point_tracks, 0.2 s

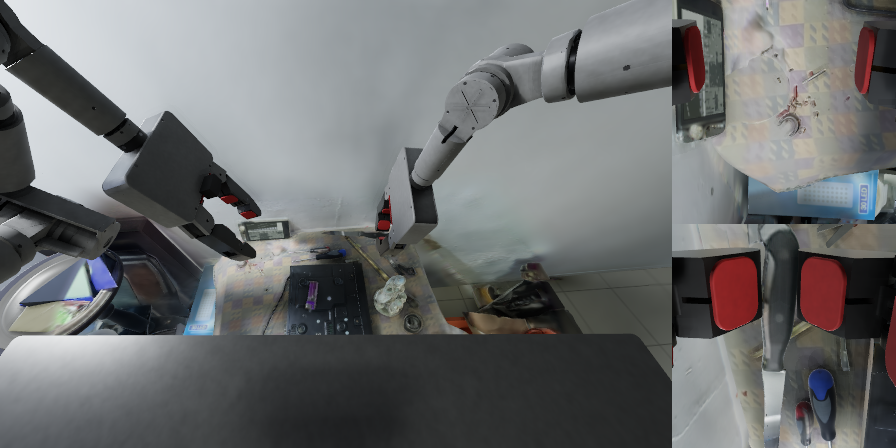R 137 39 685, -7 42 90, -2 91 -42, 3. L -220 22 581, 30 51 81, 3 84 -54, 106. Base. Head 0 52. Camera 638, 1 -61 -79
0: (393.7, 219.3, 0.576)
1: (381.5, 233.4, 0.690)
2: (382.0, 240.4, 0.680)
10: (215.2, 205.3, 0.484)
11: (244.8, 255.2, 0.547)
12: (253.5, 212.4, 0.615)
base: (0.000, 0.000, 0.000)
head: (0.000, 0.906)

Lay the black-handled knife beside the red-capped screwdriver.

0: (387.9, 219.5, 0.578)
1: (376.9, 233.6, 0.691)
2: (377.3, 239.8, 0.683)
10: (215.0, 205.3, 0.484)
11: (244.7, 255.2, 0.547)
12: (253.4, 212.4, 0.615)
head: (0.000, 0.905)
